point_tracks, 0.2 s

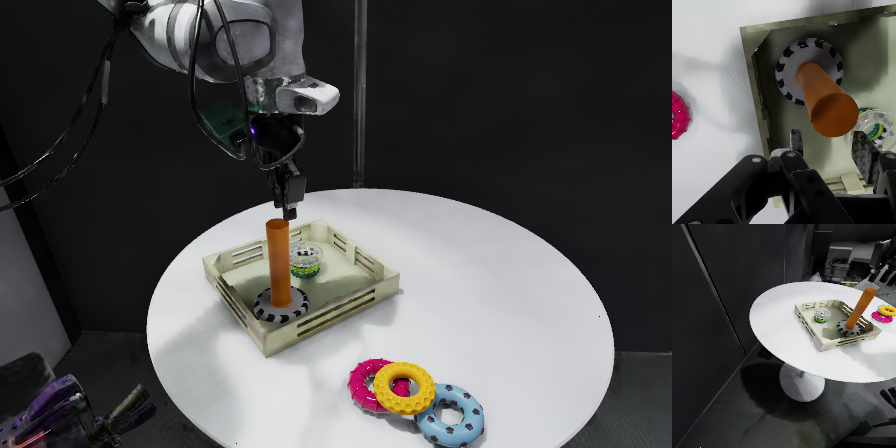R -84 -27 706, 1 85 53, -45 -48 76, 41. Camera 548, -1 -87 -49
0: (279.2, 137.8, 0.642)
1: (291.6, 216.4, 0.683)
2: (278.3, 199.6, 0.729)

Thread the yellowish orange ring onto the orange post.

0: (293.4, 155.8, 0.602)
1: (302.8, 236.2, 0.651)
2: (289.1, 214.0, 0.696)
